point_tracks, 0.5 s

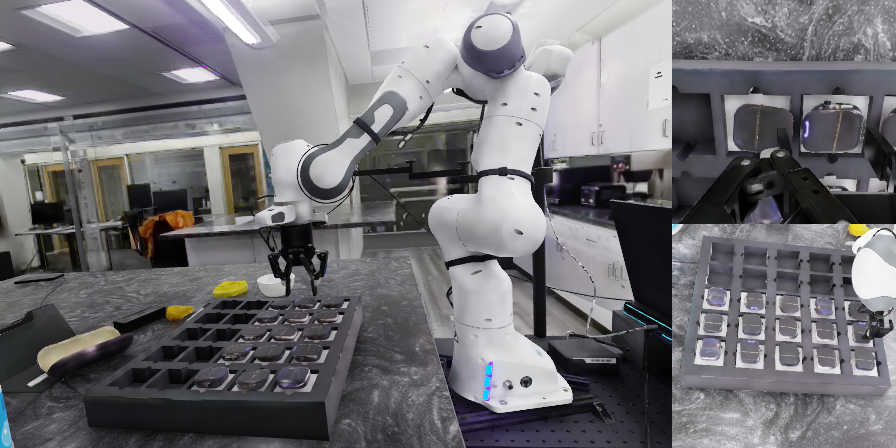R -81 159 870, 7 99 14, 98 -5 -18, 56. Camera 349, -8 -99 -13
0: (297.1, 241.6, 0.853)
1: (286.0, 291.8, 0.877)
2: (317.3, 291.3, 0.864)

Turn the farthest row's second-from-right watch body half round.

0: (272.3, 242.3, 0.804)
1: (261.8, 295.8, 0.826)
2: (294.4, 295.2, 0.812)
